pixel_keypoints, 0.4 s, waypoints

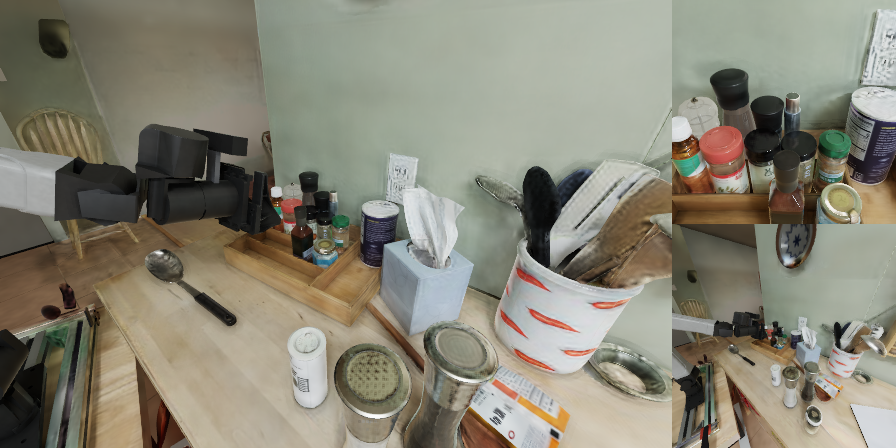R -134 -11 523, 53 -14 84, 83 28 -48, 49. Camera 414, -1 -88 -48

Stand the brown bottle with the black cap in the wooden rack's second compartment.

R372501495417479497445495491
